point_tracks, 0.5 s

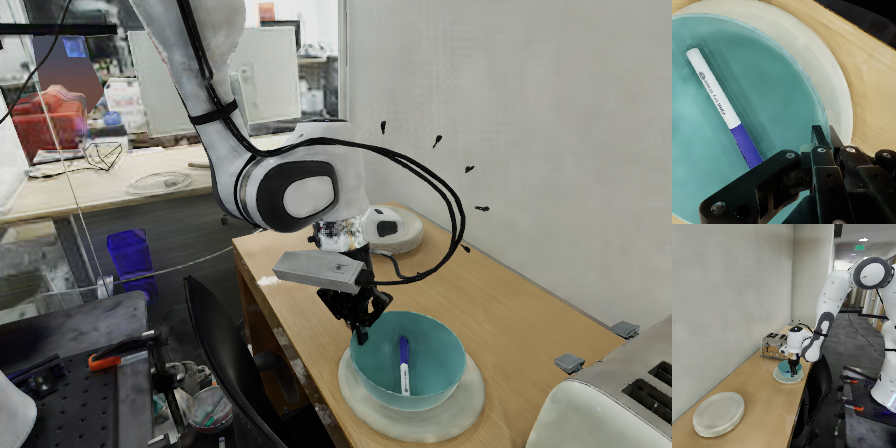R 39 181 640, 16 93 33, -81 -6 58, 5. Camera 514, -1 -89 -46
0: (348.7, 269.6, 0.601)
1: (366.5, 336.9, 0.633)
2: (353.7, 333.5, 0.647)

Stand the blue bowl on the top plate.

0: (354.2, 274.3, 0.606)
1: (370.8, 339.7, 0.642)
2: (360.2, 336.9, 0.653)
